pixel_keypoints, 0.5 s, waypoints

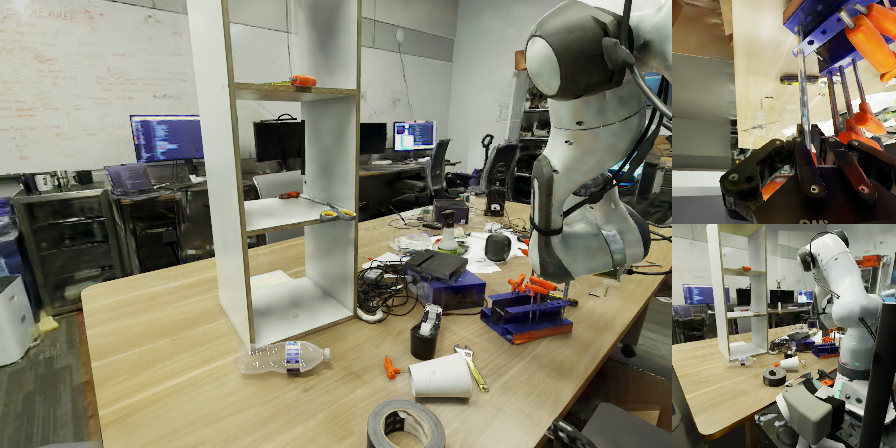R 604 85 869, 44 47 76, -81 -15 57, 10. Camera 536, 0 -96 -28

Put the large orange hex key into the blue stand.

R740521478745557474723552485
